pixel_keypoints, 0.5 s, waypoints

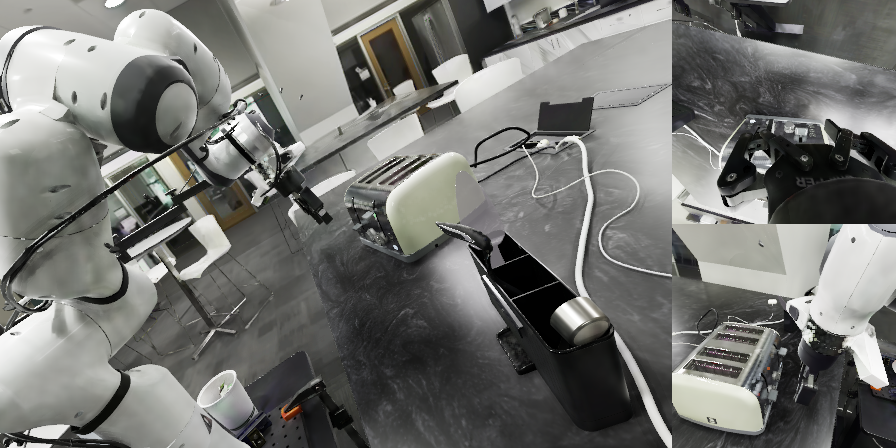R -25 -3 930, 66 73 16, -24 0 97, 87. Camera 407, -47 -83 -30

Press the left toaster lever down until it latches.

done
